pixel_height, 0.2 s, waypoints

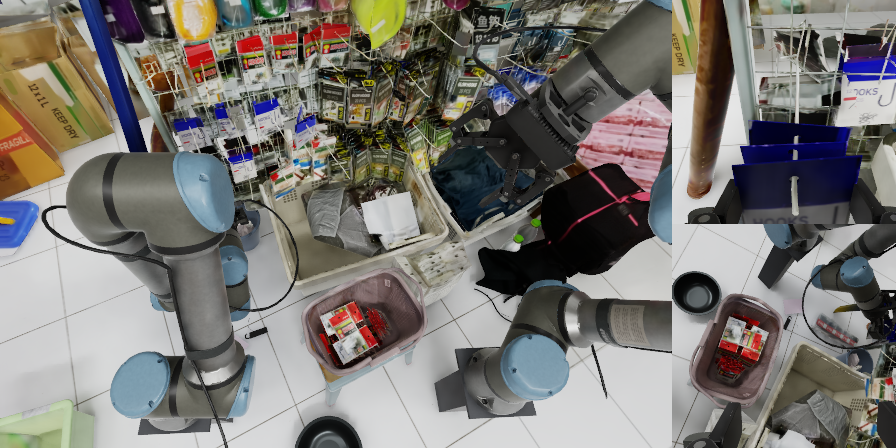R 197 443 341, -50 86 -4, -67 -36 65, 87. L -322 891 565, -34 50 80, 92 0 39, 71. Camera 1367, 1 86 51, 100 -1 0

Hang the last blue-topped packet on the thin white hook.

R461182924500500500501 L219211474500500500483
